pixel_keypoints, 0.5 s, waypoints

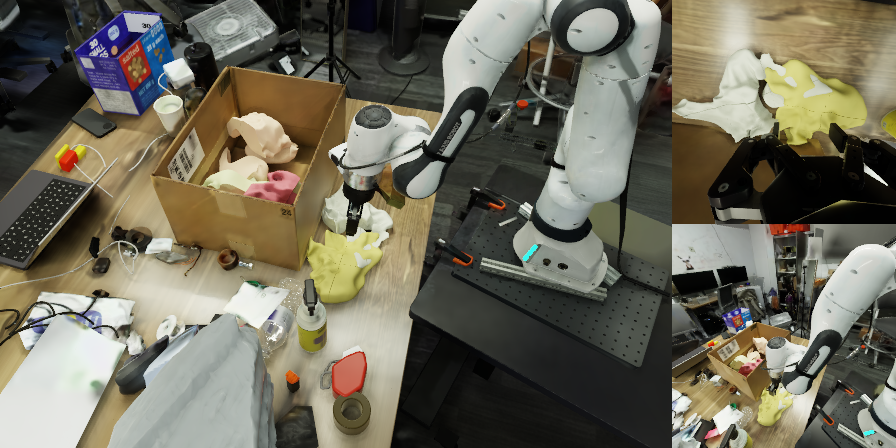R 40 -6 1276, -10 60 80, -15 78 -60, 70. Camera 1141, 0 -62 -78

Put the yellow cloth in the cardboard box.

R510489558502510552499548558
